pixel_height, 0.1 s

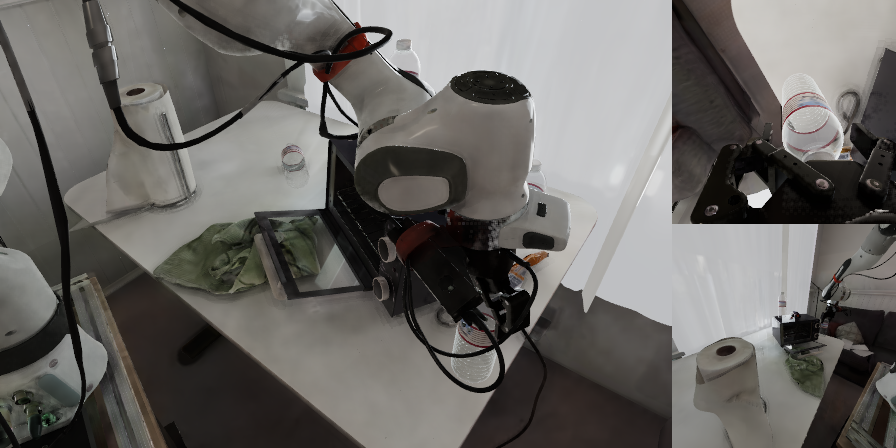R 175 492 400, 13 99 5, -38 0 93, 86. Camera 634, -4 62 78, 100 6 0

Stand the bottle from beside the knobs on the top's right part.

R483313137500500500501
